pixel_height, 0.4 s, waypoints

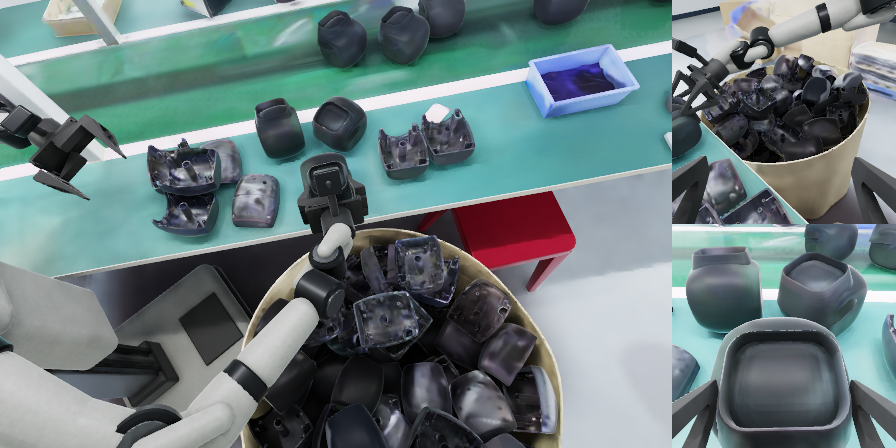R -75 639 358, -19 32 93, 98 1 20, 81. L -455 504 326, 80 19 -57, -59 9 -80, 89. Camera 752, -9 92 39, 100 10 0

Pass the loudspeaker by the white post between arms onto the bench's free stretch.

R329189100500500501459 L101174248500500500501
